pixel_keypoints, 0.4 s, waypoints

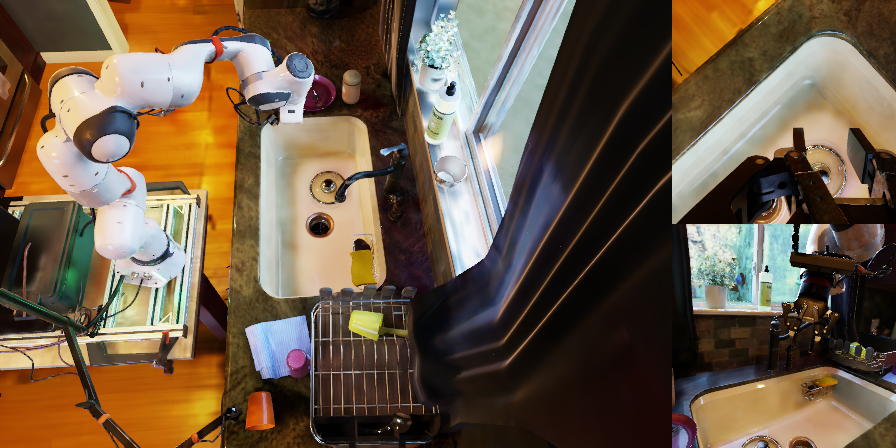R -175 -336 1356, -26 11 96, 65 -72 26, 36. Camera 1284, 2 -46 -89

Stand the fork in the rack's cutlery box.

R473298602461315596472305591
